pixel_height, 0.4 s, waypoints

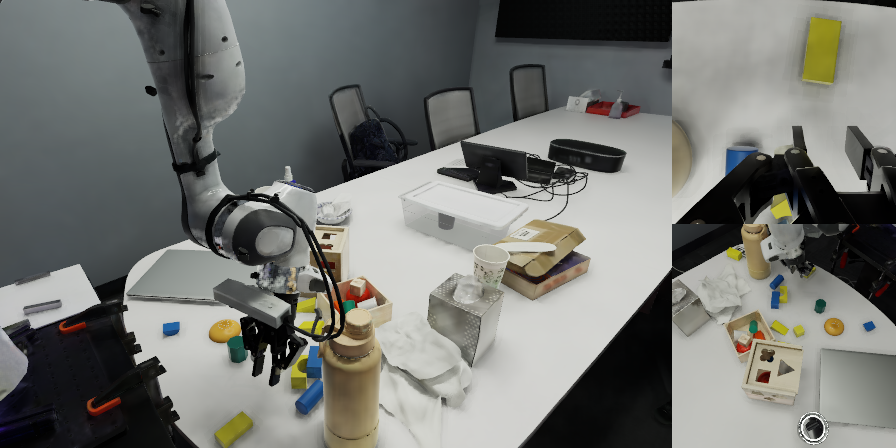R -133 574 556, -19 94 -27, -84 -1 54, 36. Camera 646, -1 44 90, 100 1 0

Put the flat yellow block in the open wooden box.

R241396068495515503501
